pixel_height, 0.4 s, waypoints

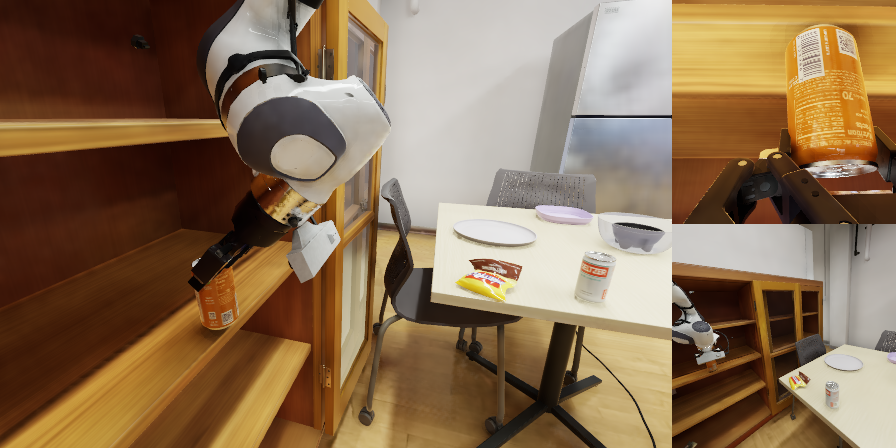R -192 223 450, -68 71 19, -25 2 -97, 58. Camera 385, 0 30 95, 100 0 0

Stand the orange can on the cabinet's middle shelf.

R198274157498503504460
